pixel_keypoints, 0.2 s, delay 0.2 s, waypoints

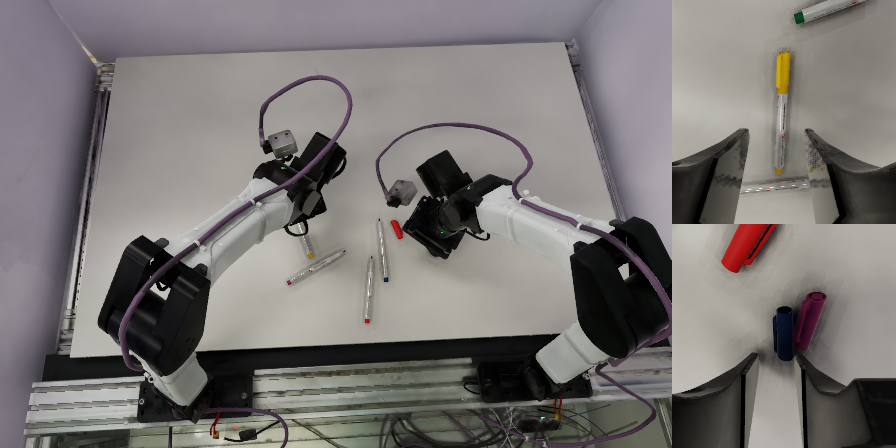R 204 41 915, -20 25 95, 53 -79 32, 28. L -81 -27 877, -21 -11 97, 92 -36 16, 48. Camera 884, 1 -36 -93

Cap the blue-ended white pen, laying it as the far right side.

R621504502587540501599507502 L466488500475470500442489500
